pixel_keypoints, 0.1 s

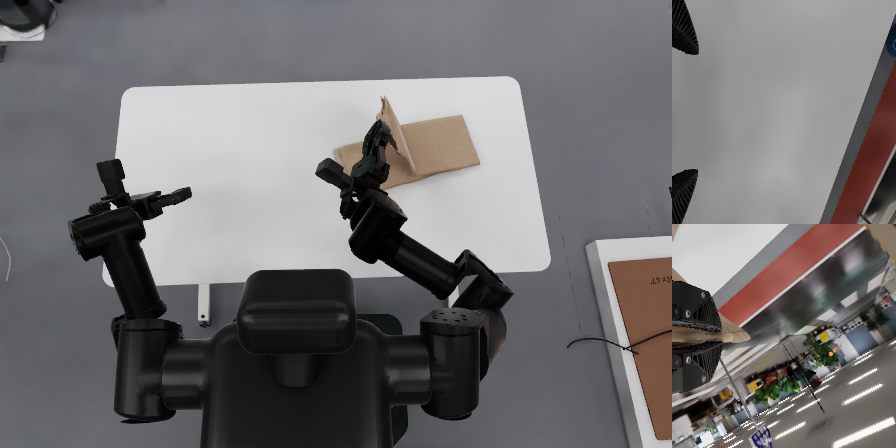R 106 -243 1205, 19 -89 42, 54 -26 -80, 9. L -404 -90 1276, 36 -36 86, 90 -9 -42, 94. Camera 1281, 1 -31 -95

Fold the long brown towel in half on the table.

R527421516532364513537358520
